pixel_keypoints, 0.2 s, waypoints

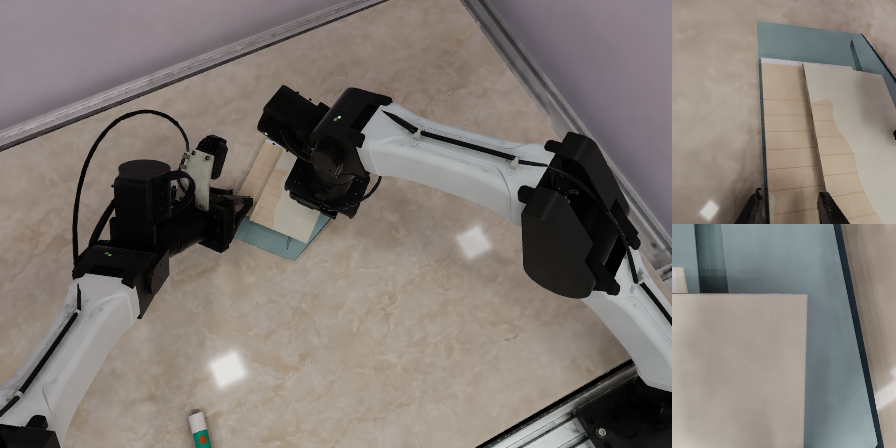R -23 -31 816, -15 30 94, 91 40 2, 12. L -147 -34 810, 49 -34 80, 86 33 -39, 32. Camera 766, 1 -36 -93

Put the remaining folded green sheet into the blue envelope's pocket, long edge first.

R483418508463457506479469506 L344509500415474500390459498
